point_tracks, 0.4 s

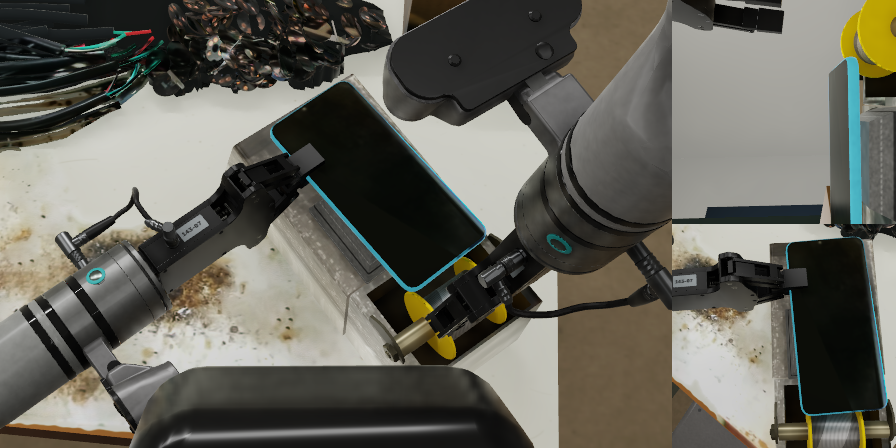R 98 40 614, -12 31 94, 82 -51 27, 64. L -22 -41 709, 78 -56 29, -4 41 91, 7. Camera 768, 4 -42 -91
0: (558.8, 229.3, 0.501)
1: (440.9, 323.9, 0.603)
2: (545.3, 253.5, 0.626)
10: (166.4, 261.5, 0.674)
11: (304.7, 174.9, 0.721)
12: (305.3, 157.1, 0.696)

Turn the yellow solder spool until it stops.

0: (559.0, 229.5, 0.501)
1: (440.5, 324.0, 0.603)
2: (545.4, 253.3, 0.626)
10: (161.5, 263.6, 0.671)
11: (300.7, 180.8, 0.724)
12: (301.3, 153.9, 0.687)
